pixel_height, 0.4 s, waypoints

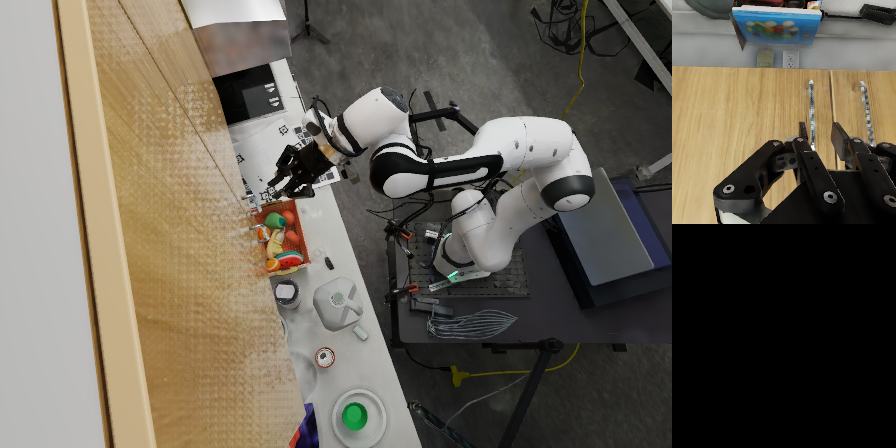R -141 851 388, -75 60 -29, 35 0 -94, 31. Camera 1474, 0 94 33, 100 0 0

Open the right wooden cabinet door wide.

R255203591499497503501
